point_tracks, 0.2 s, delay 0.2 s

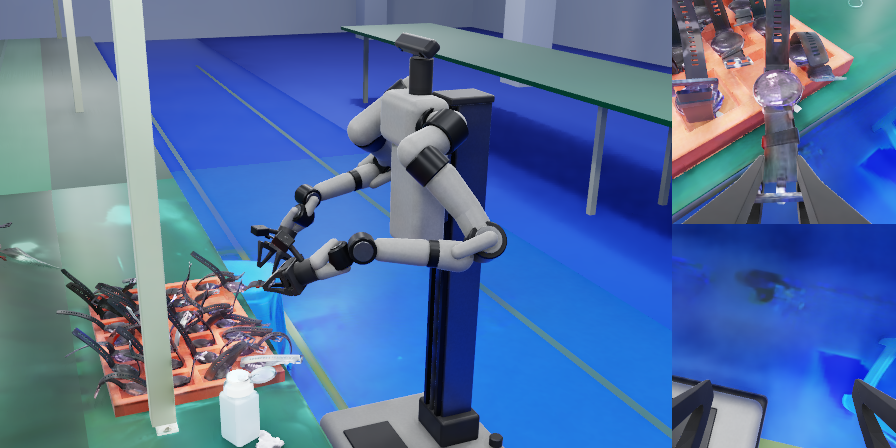R -202 132 2318, -47 88 -2, -54 -27 79, 89. L -159 144 1852, -85 32 41, 29 -37 88, 19. Base. Camera 834, 0 -94 -34
0: (286.9, 232.9, 2.320)
1: (276.6, 274.6, 2.275)
2: (259.1, 262.8, 2.362)
10: (311.3, 269.9, 1.803)
11: (271.8, 281.4, 1.870)
12: (265.8, 288.7, 1.835)
base: (0.000, 0.000, 0.000)

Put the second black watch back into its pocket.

0: (286.9, 232.9, 2.320)
1: (276.6, 274.7, 2.274)
2: (259.1, 262.9, 2.361)
10: (303.0, 269.2, 1.831)
11: (261.2, 283.3, 1.882)
12: (258.9, 287.5, 1.864)
